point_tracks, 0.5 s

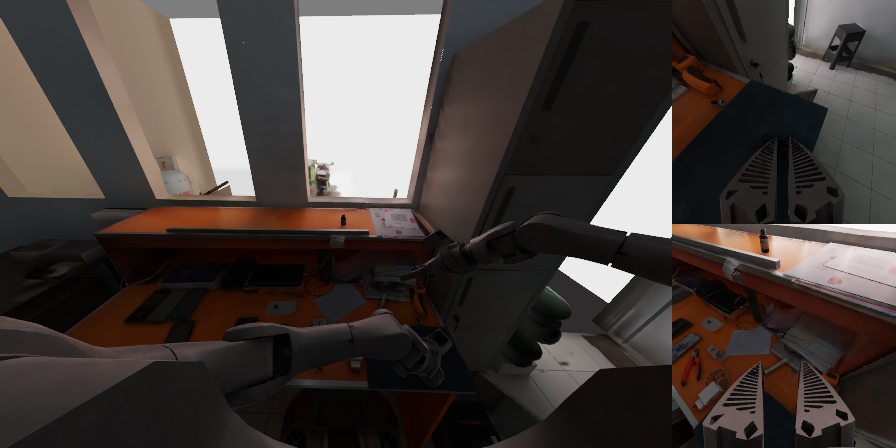R 274 187 715, -37 44 82, 82 -25 51, 65. L 326 480 632, 51 60 61, 45 42 -79, 17. Base. Camera 735, 0 -89 -46
0: (434.6, 265.7, 0.616)
1: (401.8, 278.4, 0.693)
2: (416.1, 269.6, 0.736)
10: (426.5, 363.2, 0.559)
11: (439.4, 374.7, 0.617)
12: (429.8, 363.3, 0.647)
base: (0.000, 0.000, 0.000)

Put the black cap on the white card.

0: (434.6, 265.7, 0.616)
1: (401.7, 278.5, 0.693)
2: (416.2, 269.6, 0.737)
10: (420.8, 347.8, 0.544)
11: (433.4, 359.1, 0.608)
12: (424.6, 349.7, 0.633)
